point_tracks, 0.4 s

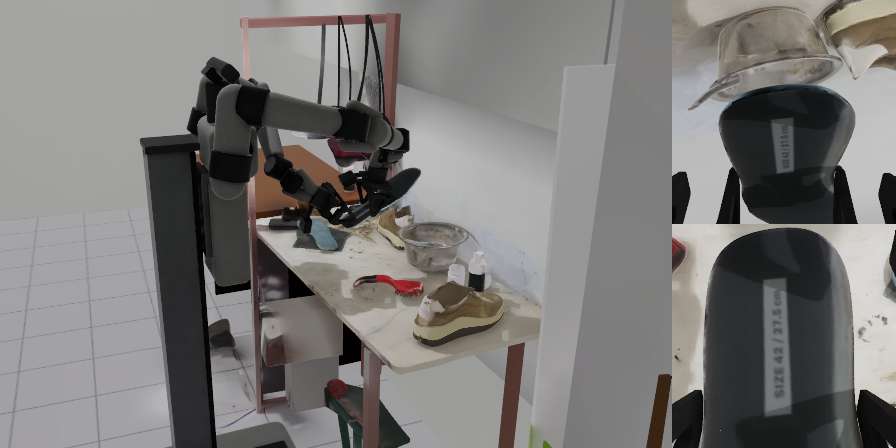R 95 -50 1959, -20 85 48, -36 -52 78, 71. L 31 -36 1937, 74 35 57, -35 -52 78, 89. Camera 837, 0 -94 -34
0: (378.1, 169.7, 1.902)
1: (375.0, 214.7, 1.924)
2: (362.6, 199.0, 1.994)
10: (314.9, 195.6, 1.868)
11: (340.0, 201.9, 1.979)
12: (353.9, 221.1, 1.894)

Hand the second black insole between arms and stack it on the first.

0: (378.4, 170.1, 1.901)
1: (374.7, 214.6, 1.924)
2: (363.4, 200.2, 1.991)
10: (315.5, 196.5, 1.870)
11: (340.7, 202.6, 1.980)
12: (354.6, 221.9, 1.895)
